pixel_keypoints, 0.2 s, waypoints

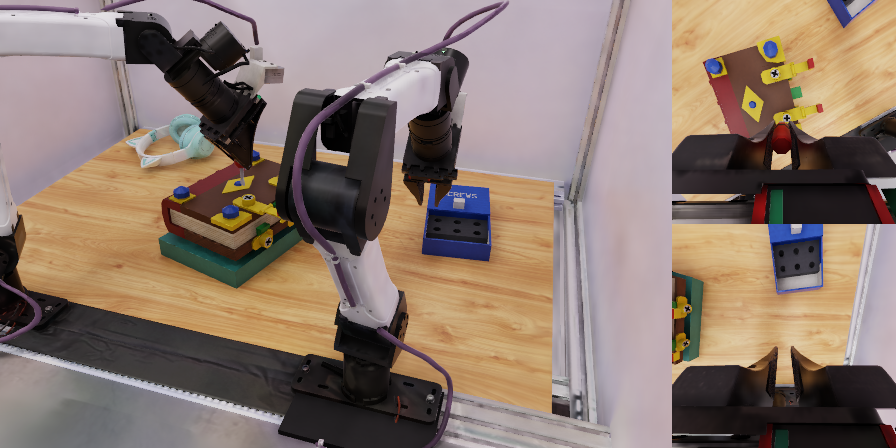R 147 -45 920, 18 41 89, 95 15 -27, 20. L -153 -112 986, 48 44 75, 64 41 -65, 21. Camera 623, 0 -86 -52

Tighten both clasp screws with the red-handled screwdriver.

R589398500579454501608460499 L366339495416404502409399488
